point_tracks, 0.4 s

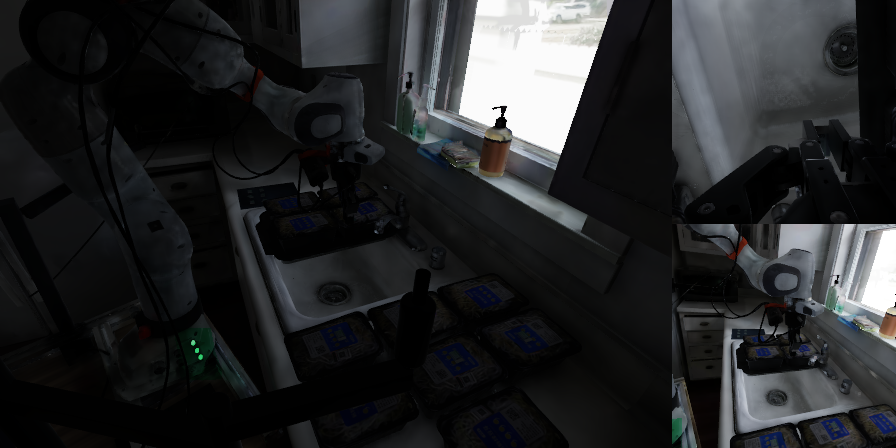R 32 -18 934, 6 83 55, -23 -53 82, 16. Camera 673, 0 -85 -53
0: (346.4, 174.4, 0.868)
1: (350.2, 220.6, 0.919)
2: (346.6, 213.5, 0.948)

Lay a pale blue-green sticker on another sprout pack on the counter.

0: (359.5, 185.3, 0.805)
1: (362.7, 232.1, 0.864)
2: (361.8, 227.3, 0.880)
